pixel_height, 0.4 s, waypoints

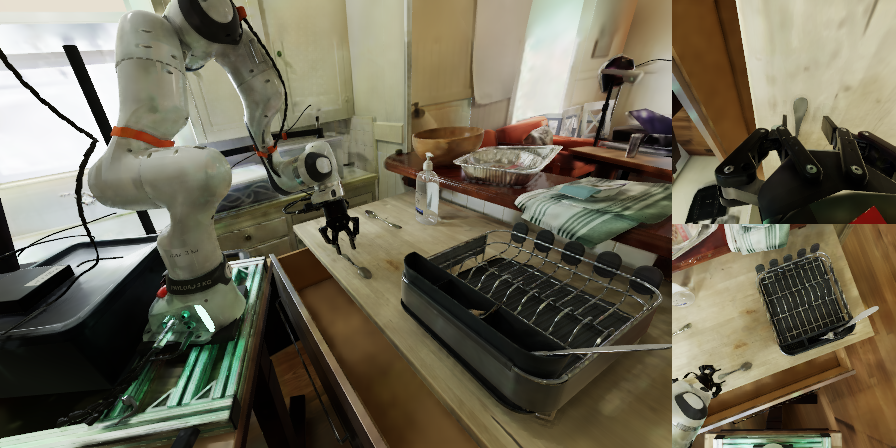R -19 466 765, 16 94 -31, 89 0 46, 50. Camera 497, -5 44 90, 99 11 0

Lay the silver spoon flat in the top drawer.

R347257003500498500501
